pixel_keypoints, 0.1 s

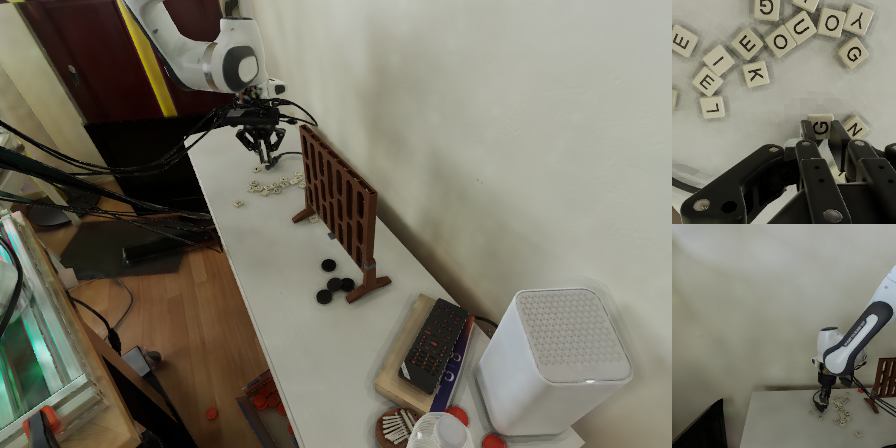R -198 -185 953, 4 74 67, -100 1 5, 18. Camera 568, -3 -72 -69

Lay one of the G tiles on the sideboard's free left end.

R401346493414403499407406492
